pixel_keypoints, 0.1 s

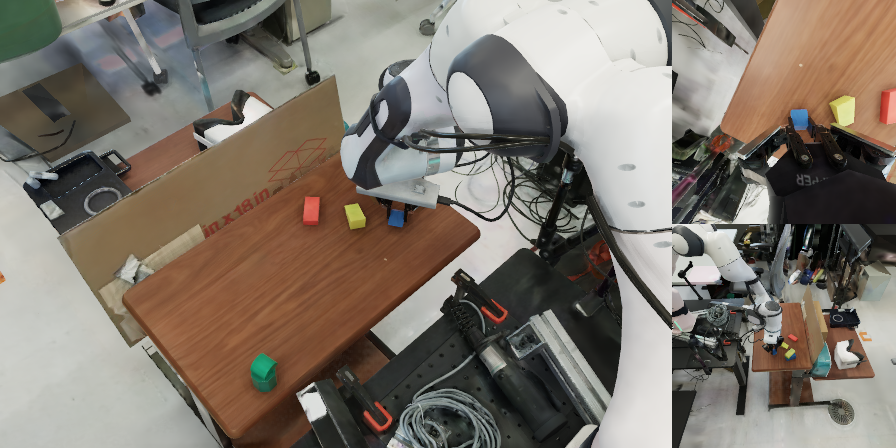R 119 -21 1207, 2 62 78, -97 -19 18, 29. Camera 972, 0 -61 -79

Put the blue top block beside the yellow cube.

R563425506564488509553484505
